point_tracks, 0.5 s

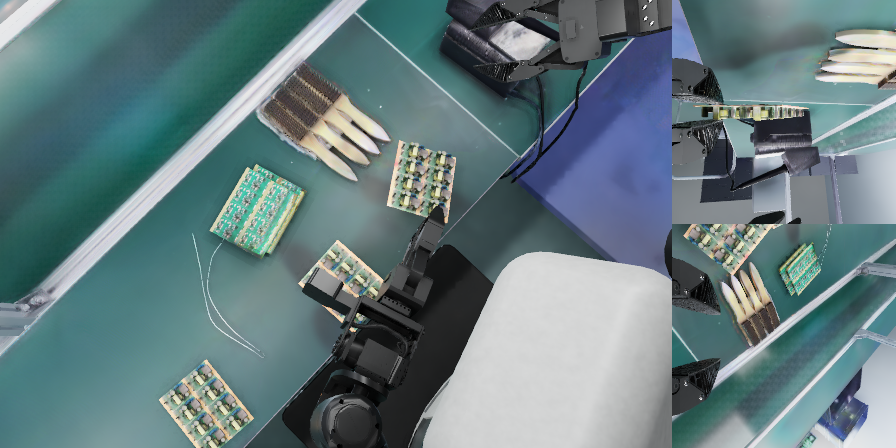R 194 -240 844, -81 1 58, -15 -97 -19, 45. L 150 -13 947, 40 -79 46, 22 -40 -89, 14. Camera 1030, 0 -16 -99
0: (570.1, 30.6, 0.774)
1: (481.4, 71.7, 0.850)
2: (476.5, 22.6, 0.838)
10: (407.3, 281.5, 0.892)
11: (438.7, 211.0, 0.932)
12: (430.5, 220.2, 0.962)

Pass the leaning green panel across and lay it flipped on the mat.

0: (570.2, 30.6, 0.773)
1: (481.6, 72.0, 0.850)
2: (476.5, 22.7, 0.837)
10: (413.6, 280.2, 0.917)
11: (440.9, 213.6, 0.965)
12: (438.0, 219.9, 0.982)
